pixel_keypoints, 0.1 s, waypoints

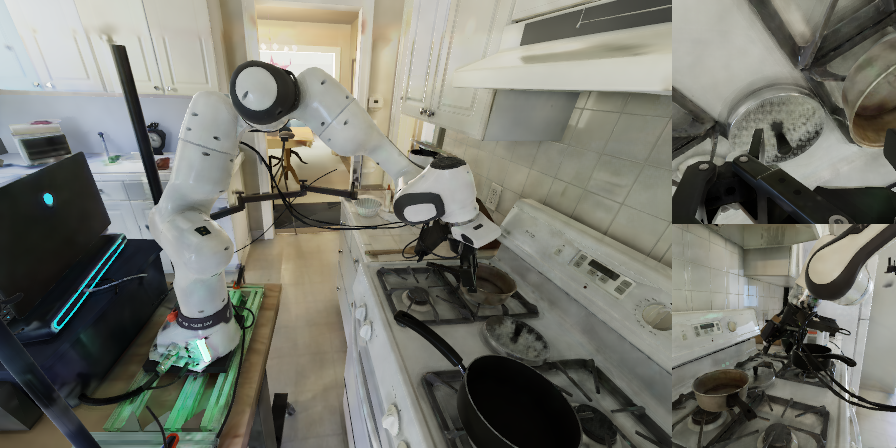R 366 147 725, 39 81 44, 40 -58 71, 86. Camera 614, 3 -88 -47

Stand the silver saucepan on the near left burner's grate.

R635530538640603542641557542
